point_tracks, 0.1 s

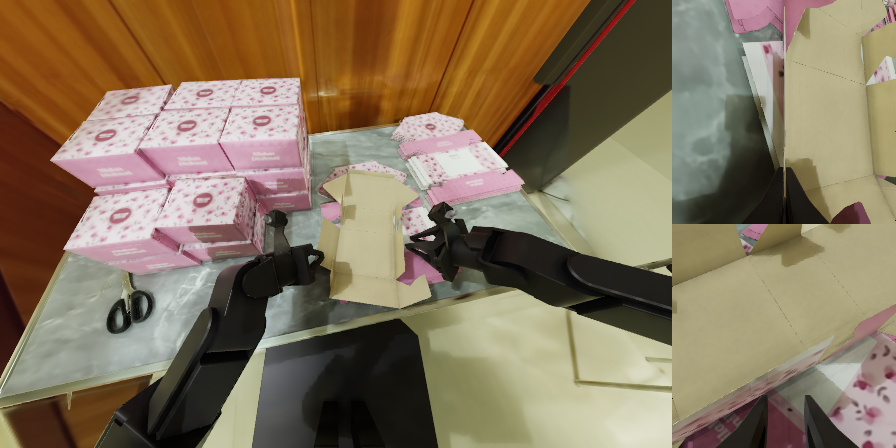R 166 41 435, -58 -6 81, 60 -71 38, 20. L -36 70 434, 59 -10 80, 78 -20 -59, 1. Base. Camera 457, 0 -50 -86
0: (476.9, 253.0, 0.338)
1: (408.7, 250.2, 0.428)
2: (417.2, 236.4, 0.443)
10: (272.7, 273.1, 0.337)
11: (323.1, 255.8, 0.428)
12: (315.9, 256.9, 0.440)
base: (0.000, 0.000, 0.000)

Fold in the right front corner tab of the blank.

0: (484.9, 257.6, 0.335)
1: (413.5, 253.7, 0.422)
2: (421.9, 239.0, 0.438)
10: (272.8, 273.2, 0.337)
11: (322.9, 255.9, 0.428)
12: (316.1, 256.9, 0.440)
base: (0.000, 0.000, 0.002)
